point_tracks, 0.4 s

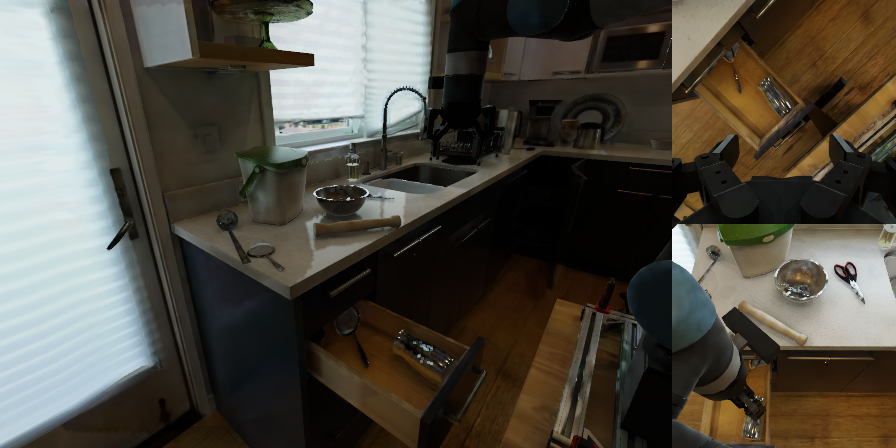R 258 -150 699, 3 92 39, 100 -6 6, 79. Camera 393, -2 -93 -36
0: (462.5, 94.4, 0.652)
1: (433.3, 155.4, 0.696)
2: (478.0, 153.2, 0.702)

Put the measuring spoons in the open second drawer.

0: (405.3, 113.5, 0.793)
1: (385.4, 162.5, 0.843)
2: (419.3, 160.9, 0.847)
